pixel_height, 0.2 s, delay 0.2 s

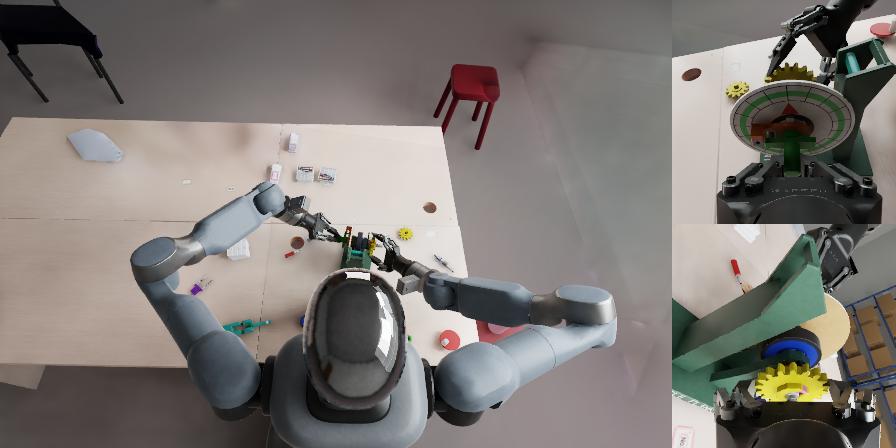R 129 1133 611, -59 38 71, 10 -84 53, 77. L 21 1130 629, 70 71 -5, -19 12 -98, 18. Camera 1247, 1 85 52, 100 -1 0

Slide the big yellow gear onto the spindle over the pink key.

R371244115500500500515 L338239117500500500482
